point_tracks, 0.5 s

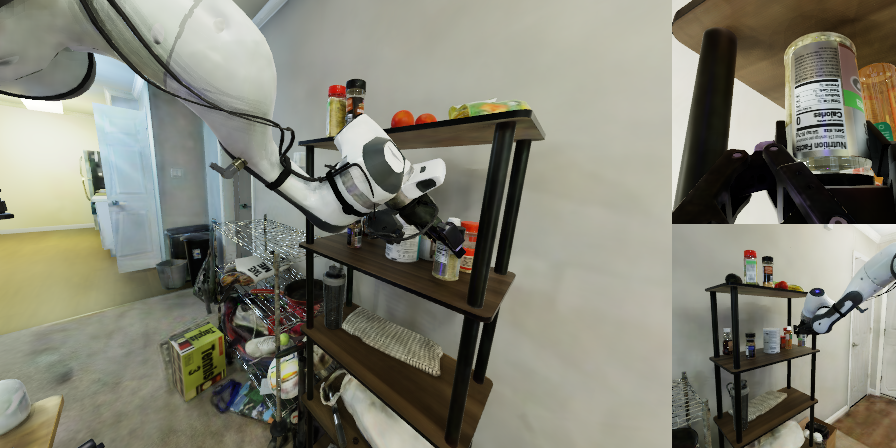R 258 55 505, 69 67 28, -19 -21 96, 55. Camera 247, 2 -98 -22
0: (419.6, 211.8, 0.471)
1: (462.7, 254.0, 0.469)
2: (440.0, 243.4, 0.541)

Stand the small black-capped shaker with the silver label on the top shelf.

0: (407.2, 203.5, 0.461)
1: (444.7, 243.6, 0.478)
2: (434.7, 238.9, 0.512)
